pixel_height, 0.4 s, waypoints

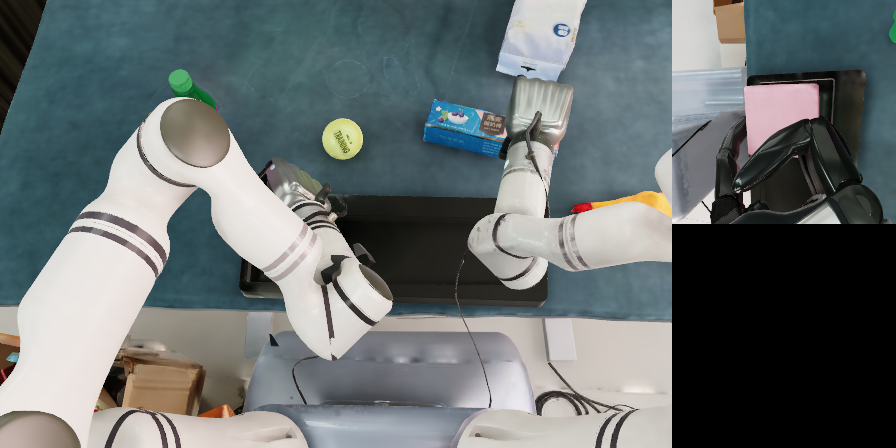R 205 751 522, -30 87 39, 30 -31 90, 89, tips -21 73 136, -30 150 143, -31 76 88, -43 83 71, -60 84 59. L -156 737 354, -27 94 -18, 6 21 98, 70, tips 29 81 129, 47 140 142, 41 79 87, 54 83 72, 65 80 56. Camera 835, -8 90 44, 100 9 0

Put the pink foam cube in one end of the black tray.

R512125084500500500499t500500500i500500500 L276233080500500500454t500500500i500500500
